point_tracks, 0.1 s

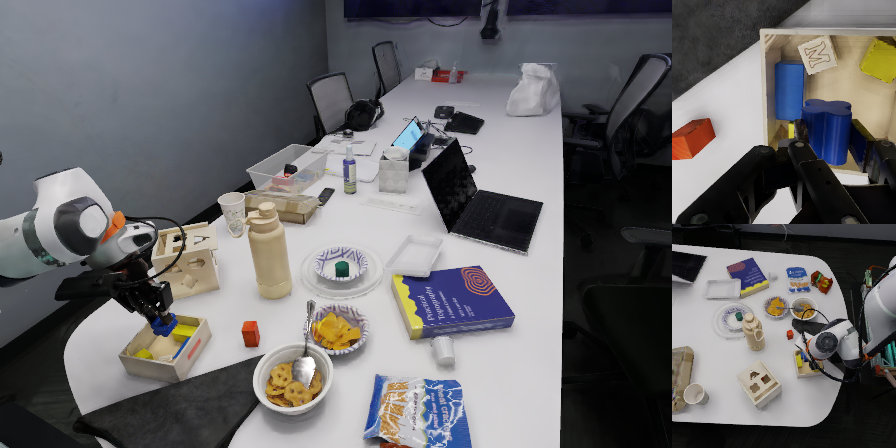R -374 202 779, 28 83 47, -93 12 33, 34. Camera 677, -4 -85 -53
0: (129.1, 275.6, 0.722)
1: (170.1, 318.5, 0.770)
2: (150.4, 319.4, 0.788)

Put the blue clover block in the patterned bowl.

0: (126.0, 275.8, 0.712)
1: (161.0, 320.4, 0.763)
2: (153.5, 320.9, 0.769)
